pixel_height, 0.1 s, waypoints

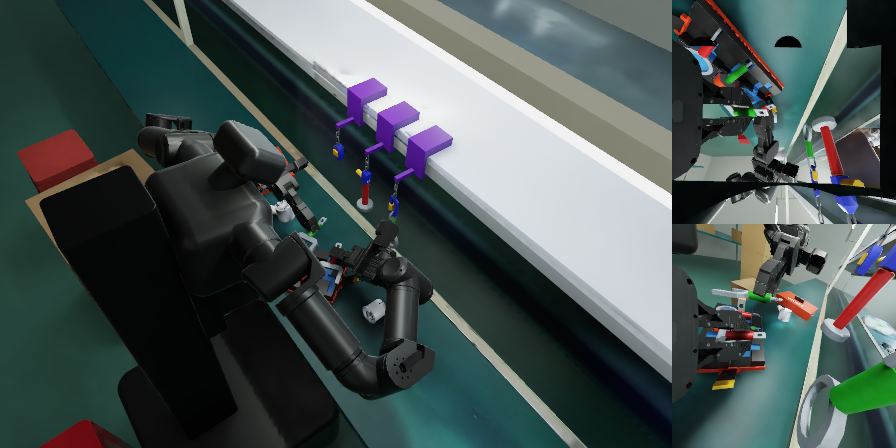R -6 1185 900, -48 62 62, 70 69 -15, 18. L -73 1126 956, 57 56 -61, 31 -83 -46, 18. Camera 1292, 0 76 65, 100 1 0

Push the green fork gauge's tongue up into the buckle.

R330260071502499500482 L313215165524507460482
